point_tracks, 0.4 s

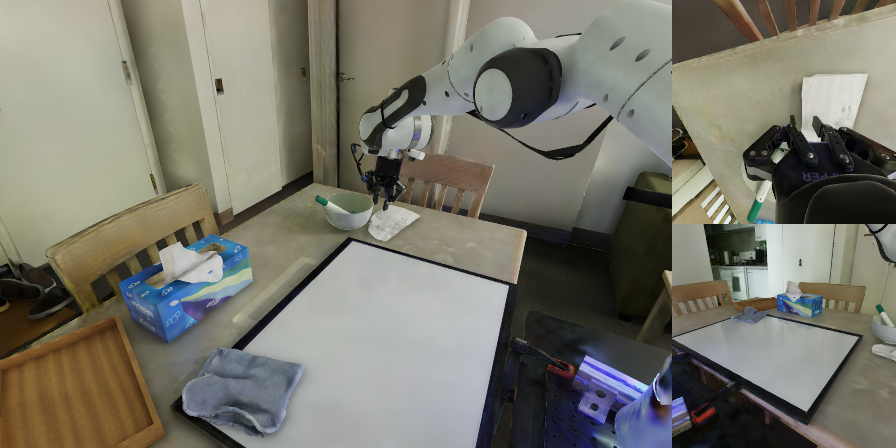R 139 -62 1100, -11 82 56, 75 43 -50, 38. Camera 508, 0 -88 -47
0: (387.8, 169.0, 1.033)
1: (373.2, 200.4, 1.114)
2: (388.2, 207.9, 1.085)

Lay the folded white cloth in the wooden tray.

0: (388.1, 168.7, 1.033)
1: (373.6, 200.2, 1.114)
2: (388.3, 207.7, 1.085)
